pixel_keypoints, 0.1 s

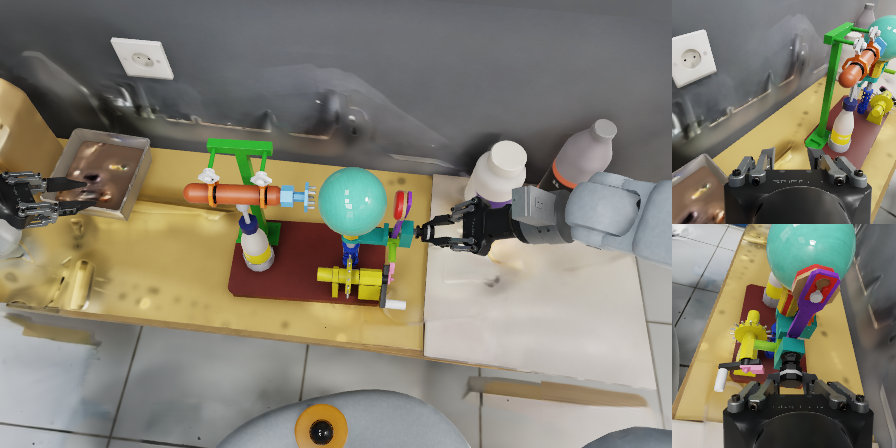R 158 16 908, -66 12 74, 7 -97 22, 26. L -407 -48 856, 69 -13 72, 54 75 -38, 40. Camera 991, 0 -46 -89

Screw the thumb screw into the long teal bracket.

R652484505592518503592502499 L167467500257474501245438499
